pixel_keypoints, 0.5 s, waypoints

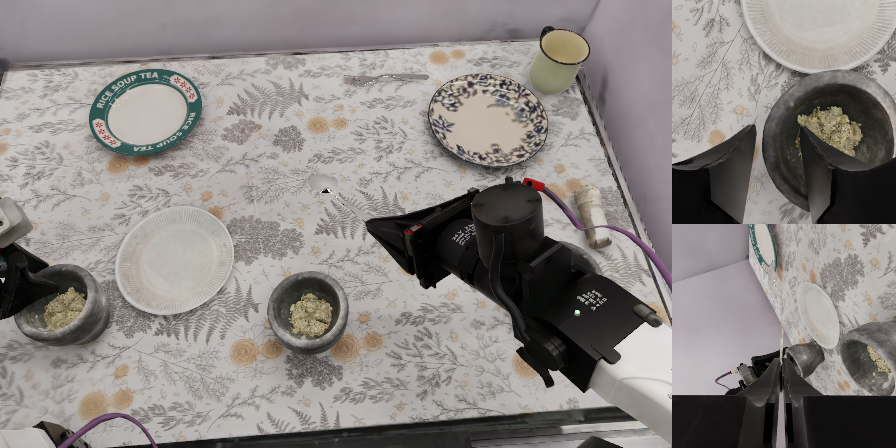R 53 1 605, -50 -40 77, 23 79 56, 2. L -398 70 706, 59 -12 80, 64 68 -37, 37. Camera 746, 0 -47 -88

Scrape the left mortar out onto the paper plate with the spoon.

R613573500543493502546510498 L123602505219593508203551504
